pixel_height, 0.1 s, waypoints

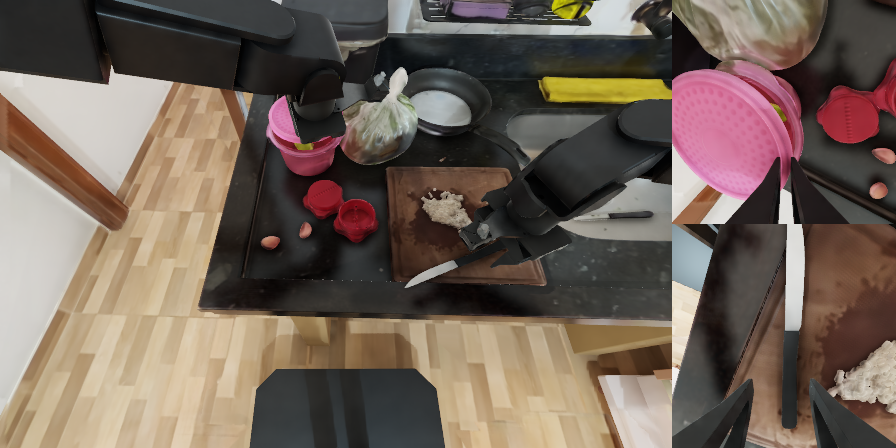R 232 419 196, -15 99 -7, -40 0 92, 43. L -38 353 376, -8 95 31, 27 32 -91, 8. Base. Camera 479, -1 86 50, 100 1 0

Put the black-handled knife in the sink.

R487250056500501499501 L315135124500499501492 B500500500
